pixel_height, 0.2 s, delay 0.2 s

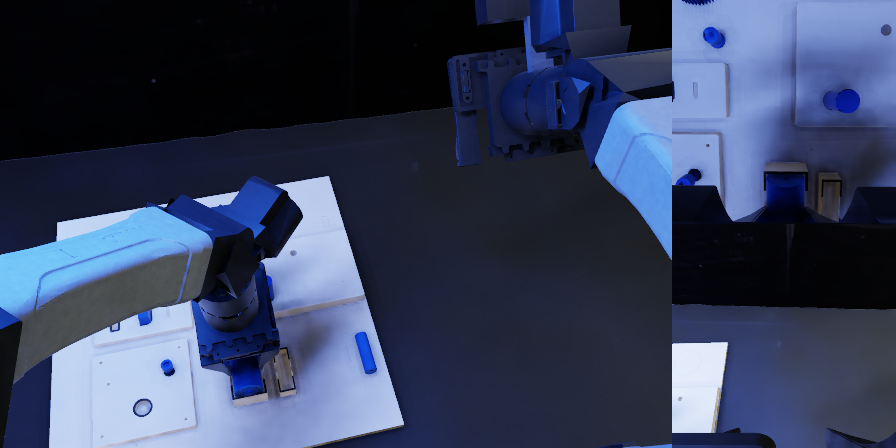R 167 497 496, -15 68 72, 98 0 20, 74. L -105 682 340, -6 96 26, 97 0 23, 29. Camera 725, 0 78 62, 100 0 0

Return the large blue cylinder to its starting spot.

R496149228500500500500 L243349081500500499471
